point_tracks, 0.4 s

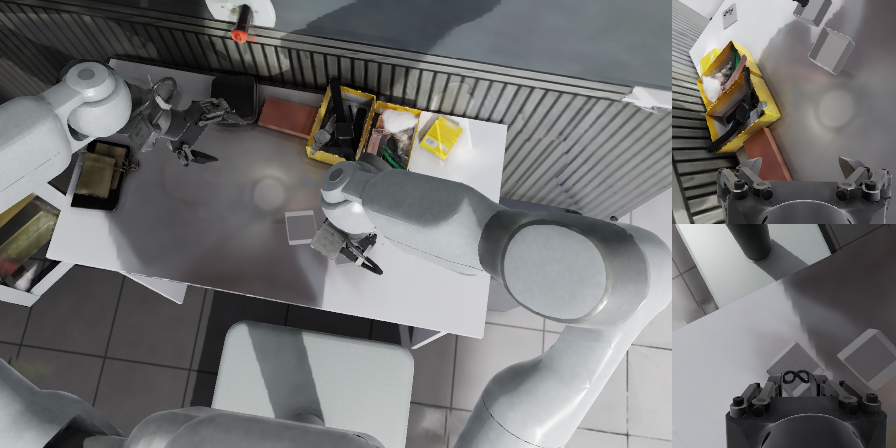R 23 42 1084, 0 27 96, -83 -54 15, 32. L -195 -151 1057, 53 9 85, -63 71 32, 88. Camera 1113, 0 -27 -96
0: (350.0, 229.8, 0.968)
1: (360.2, 254.1, 1.080)
2: (336.8, 238.9, 1.087)
10: (178.8, 125.5, 0.956)
11: (212.1, 162.9, 1.075)
12: (246.0, 117.8, 1.040)

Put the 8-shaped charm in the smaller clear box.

0: (349.6, 235.9, 1.006)
1: (357.8, 257.9, 1.119)
2: (338.5, 245.2, 1.125)
10: (178.8, 125.6, 0.956)
11: (212.0, 163.0, 1.075)
12: (246.1, 117.6, 1.040)
